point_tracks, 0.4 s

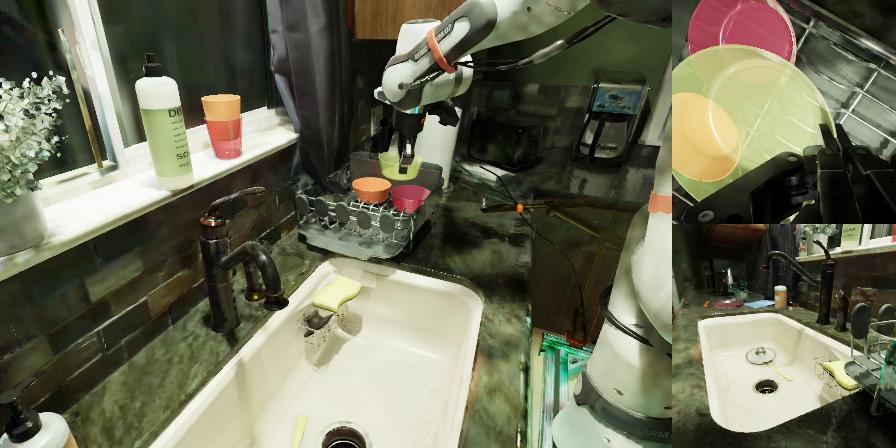R 171 -141 992, 1 75 66, -3 66 -75, 3. Camera 521, 0 -90 -45
0: (408.1, 125.9, 0.912)
1: (402.4, 166.4, 1.000)
2: (403.3, 171.4, 0.983)

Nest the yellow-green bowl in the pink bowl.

0: (413.0, 127.3, 0.954)
1: (408.1, 167.1, 1.039)
2: (408.6, 171.1, 1.024)
